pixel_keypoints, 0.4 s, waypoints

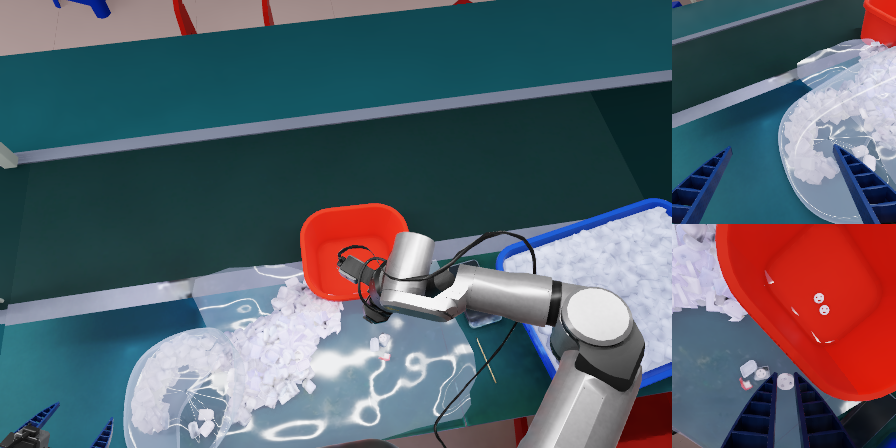R 92 169 996, -10 29 95, 56 -78 29, 16. L -465 355 837, 18 -48 86, 97 24 -7, 102. Camera 1115, 0 -43 -90

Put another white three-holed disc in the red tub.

R545568489531586494536575489 L198872500279804500216775500
